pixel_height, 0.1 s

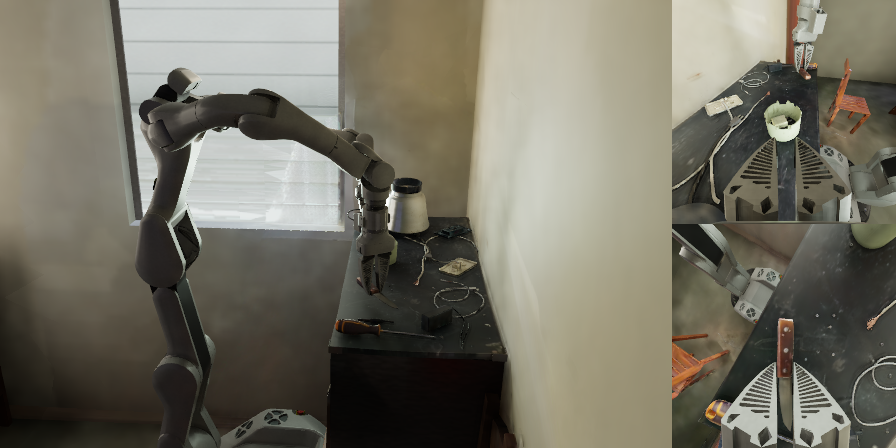R 104 754 1545, 1 100 0, 91 0 41, 27. L 134 723 1982, 10 64 -76, -99 0 -13, 32. Camera 814, 0 34 94, 100 0 0

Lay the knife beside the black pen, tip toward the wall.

R372290058500480501485 L375224091500500500501
